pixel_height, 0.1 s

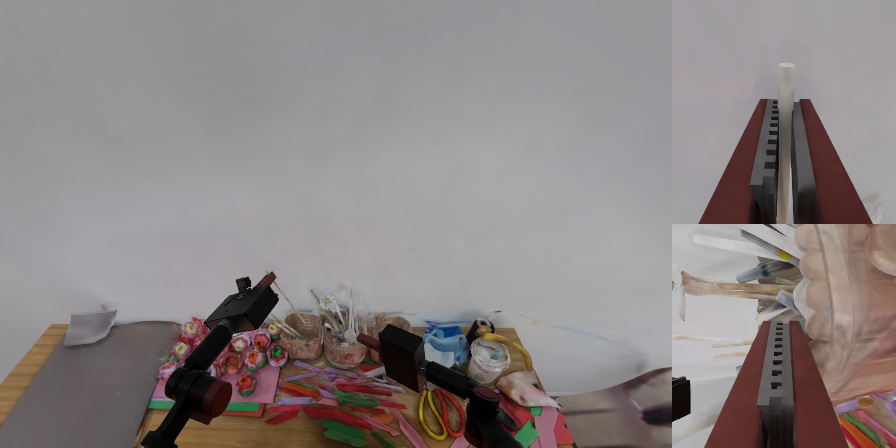R 57 720 463, -76 24 60, 19 97 -15, 0. L -172 580 541, 36 11 93, 80 -54 -24, 4. Base. Camera 829, -1 61 79, 100 1 0

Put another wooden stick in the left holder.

R363340106499501499500 L269278249500500500496 B500500500
